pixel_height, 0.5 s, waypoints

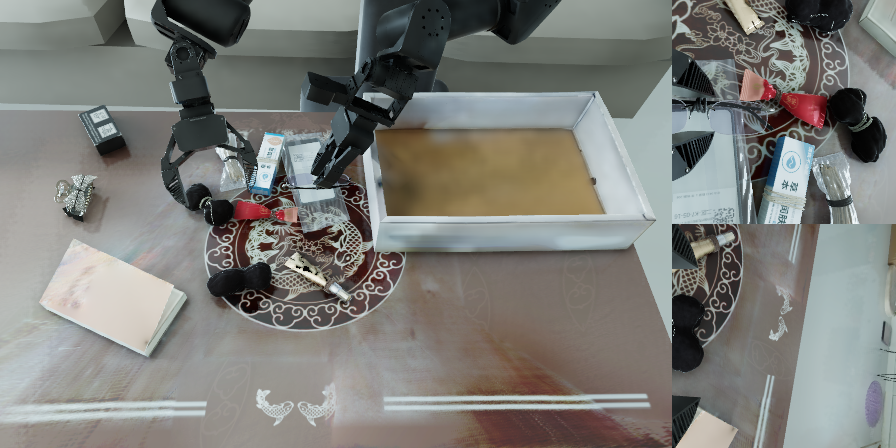R -164 684 463, 24 60 -76, -96 1 -29, 94. L -7 797 615, -48 84 -26, -17 20 97, 29. Camera 864, 3 84 54, 100 -3 0

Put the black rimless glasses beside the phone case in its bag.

L321186039500500499495
